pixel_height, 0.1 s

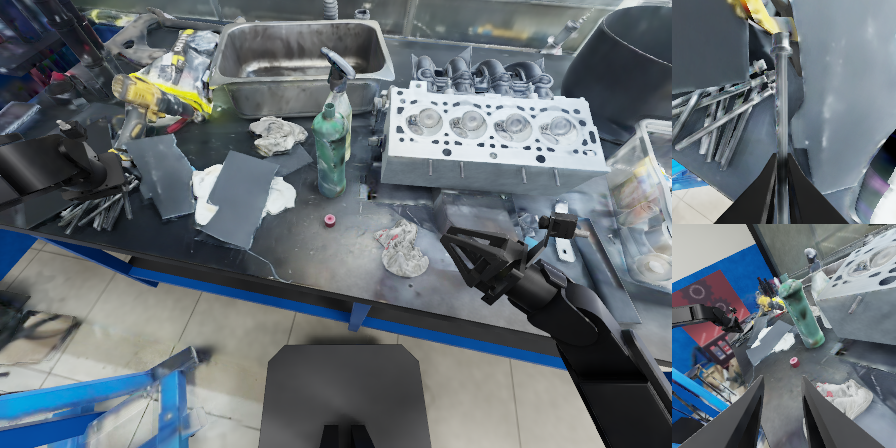R 178 348 175, -74 4 67, 61 47 64, 32. L -470 433 341, -17 91 38, 91 0 41, 9. Base. Camera 515, 0 87 50, 100 1 0

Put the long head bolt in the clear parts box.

R452237167500500500499 L121187084500500500491 B500500500
